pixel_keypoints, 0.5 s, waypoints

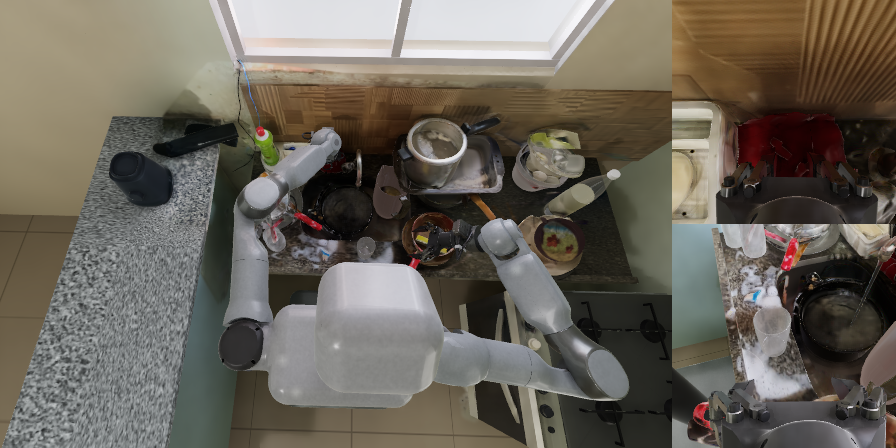R 256 66 1075, -58 12 81, 28 -90 33, 88. L -24 -275 1343, 2 -5 100, 100 3 -2, 36. Camera 1197, -1 -35 -94

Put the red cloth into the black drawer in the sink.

R604525500571553498578505501 L492397490496405491492404491
